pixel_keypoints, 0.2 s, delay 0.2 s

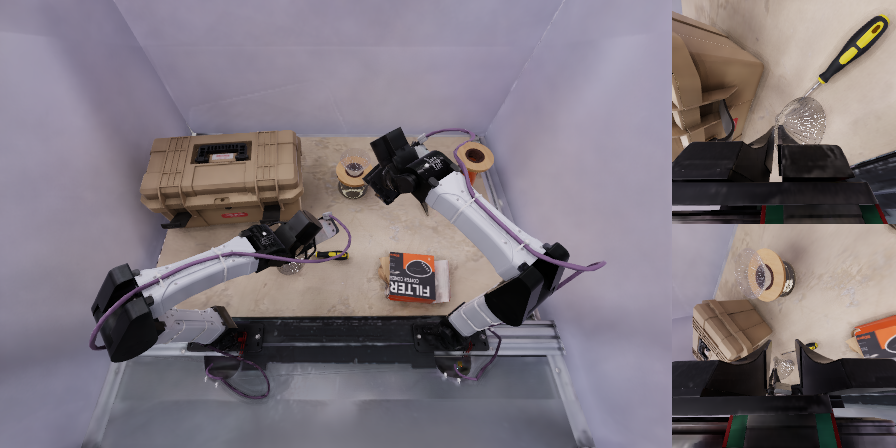R 101 -98 755, -4 -18 98, 69 71 16, 37. L -130 49 811, 7 -14 99, 50 86 9, 4. Camera 854, 1 -48 -88

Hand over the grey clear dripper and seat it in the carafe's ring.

R549480454522459453540484464 L448515471469510469464505475
